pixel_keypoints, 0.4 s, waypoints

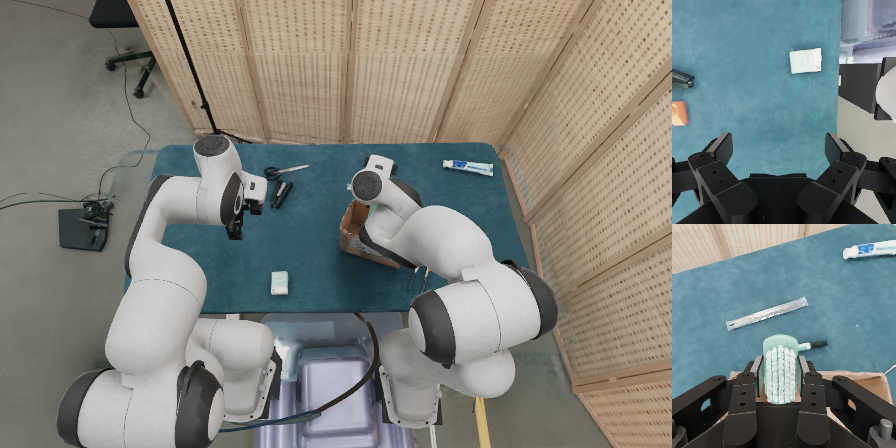R 129 -101 1186, 18 -4 98, 94 30 -16, 30. L -257 -4 1051, -3 47 88, -6 88 -47, 85. Camera 1241, 2 -48 -88

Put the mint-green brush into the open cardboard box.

R532497549535483539541486543
